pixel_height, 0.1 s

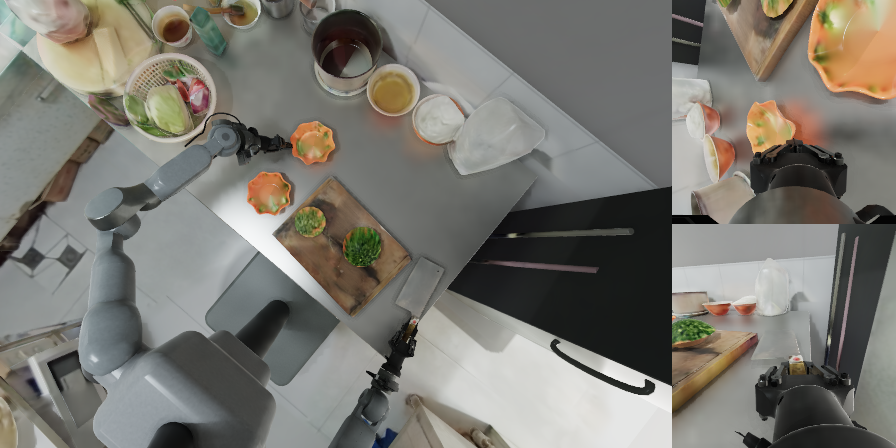R 274 1196 -283, 48 29 82, 86 0 -51, 26. L -152 1196 341, 66 74 12, -74 67 -9, 2. Camera 1230, 0 100 5, 100 0 0

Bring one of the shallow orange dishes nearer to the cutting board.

R416321049502500498474 L294147038500500499498
